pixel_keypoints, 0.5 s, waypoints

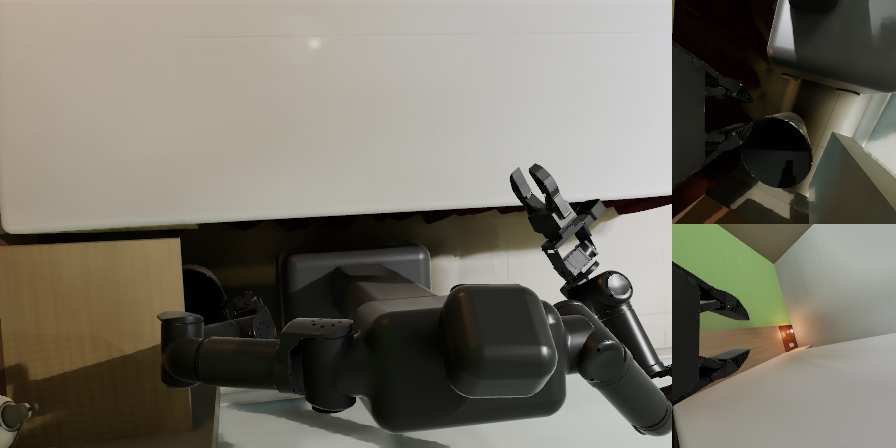R 403 -113 1342, -54 -82 -17, -40 7 92, 51. L -273 209 1717, -32 -11 94, -89 38 -26, 37. Camera 2147, 16 7 -99

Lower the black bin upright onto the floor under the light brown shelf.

R714490500700418498675425502 L409627500390618499412603500
